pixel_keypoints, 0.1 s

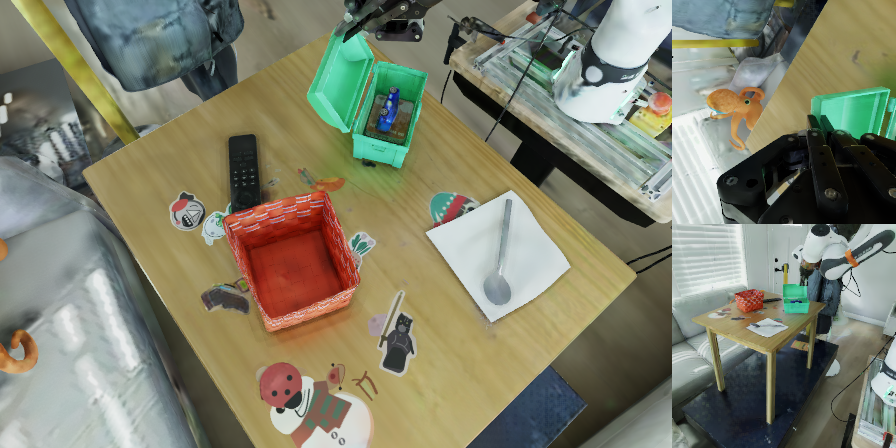R 14 -256 585, -66 20 72, 71 47 52, 6. Camera 550, 0 -44 -90

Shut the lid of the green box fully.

R629157536535199492541217494
